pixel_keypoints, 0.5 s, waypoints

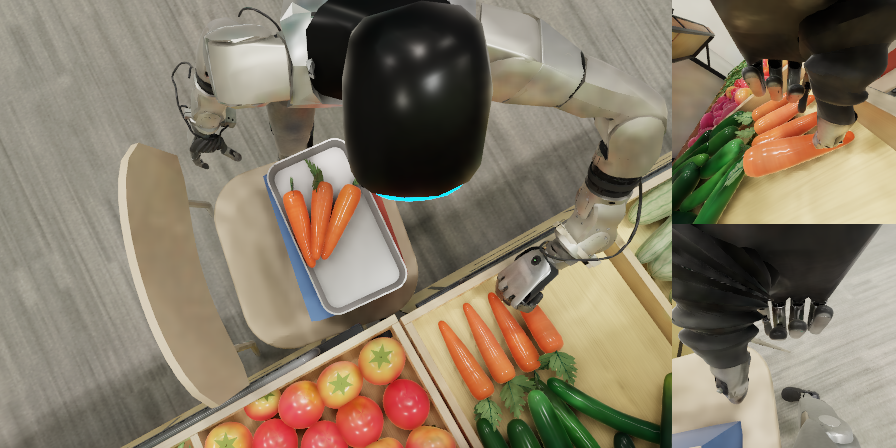R -230 -138 1037, 57 33 75, 82 -16 -56, 72, tips -17 -65 142, -16 -158 135, 5 -90 98, 16 -93 90, 31 -98 80. L 322 121 857, 34 59 73, -90 42 7, 45, tips -18 78 139, -18 137 134, -3 95 93, 11 100 86, 25 101 78. Camera 1159, 0 -11 -99

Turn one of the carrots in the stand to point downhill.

R342359500 L684546509671615509708590507i500500500m500500500
